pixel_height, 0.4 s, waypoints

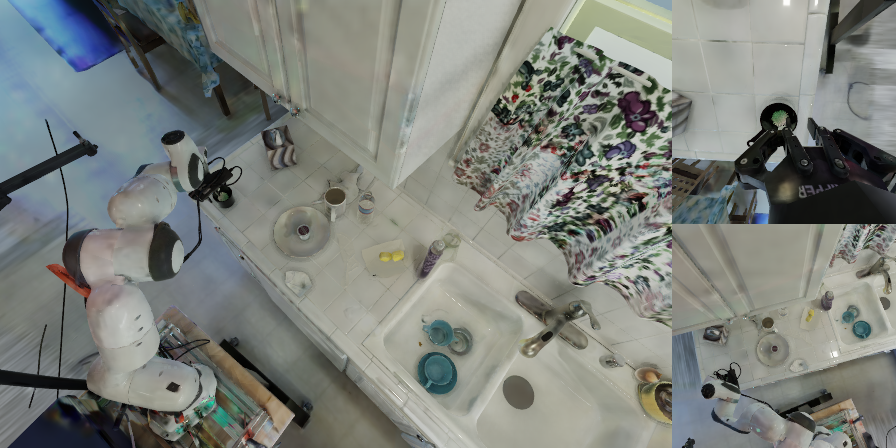R -468 1144 700, 3 100 3, -66 4 -75, 34. Camera 1438, 0 89 45, 100 0 0

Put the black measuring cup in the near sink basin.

R215200260500500500501
